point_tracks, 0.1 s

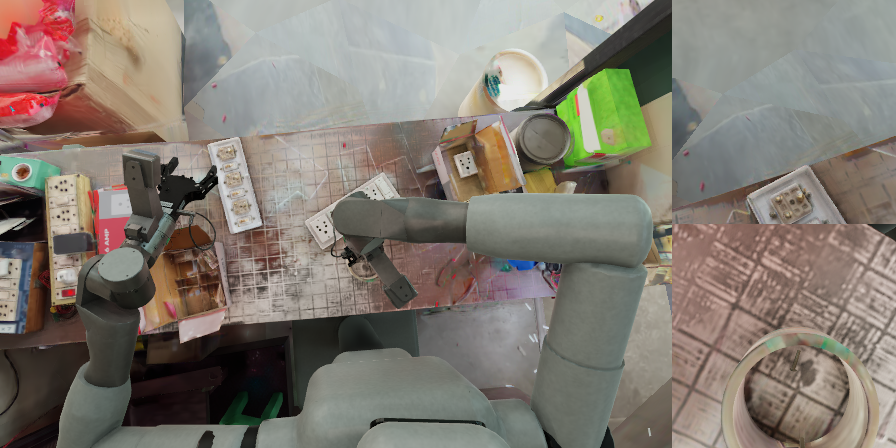R 62 70 849, 10 27 96, -83 55 -7, 3. L -279 -110 743, 17 -74 66, 98 21 -1, 70. Camera 927, 1 -10 -100
0: (362.3, 243.3, 0.734)
1: (368.2, 252.2, 0.850)
2: (359.5, 258.0, 0.849)
10: (165.0, 211.6, 0.665)
11: (215.9, 172.7, 0.743)
12: (171.0, 162.8, 0.744)

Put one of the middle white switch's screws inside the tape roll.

0: (362.3, 247.2, 0.748)
1: (368.0, 256.4, 0.864)
2: (360.6, 261.4, 0.862)
